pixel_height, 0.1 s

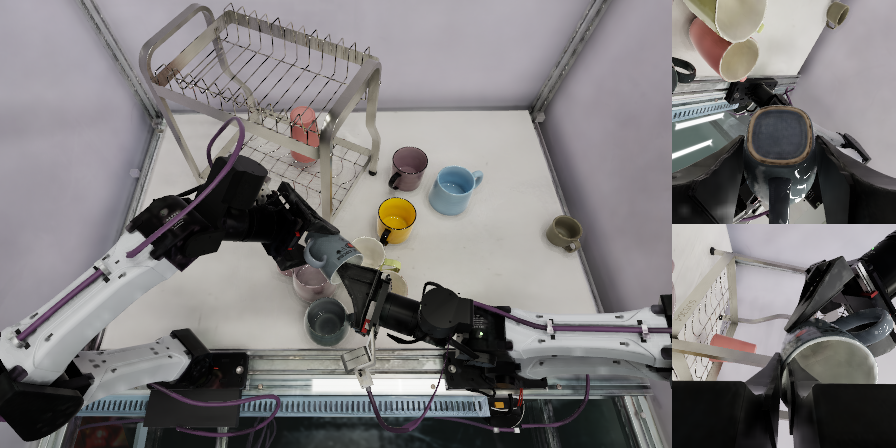R -5 602 251, -93 8 37, -13 -99 -11, 5. L -37 573 293, 68 67 30, 52 -73 45, 55. Camera 848, -2 87 50, 100 2 0

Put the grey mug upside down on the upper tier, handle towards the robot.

R341272246500500500535 L322242275500501500460
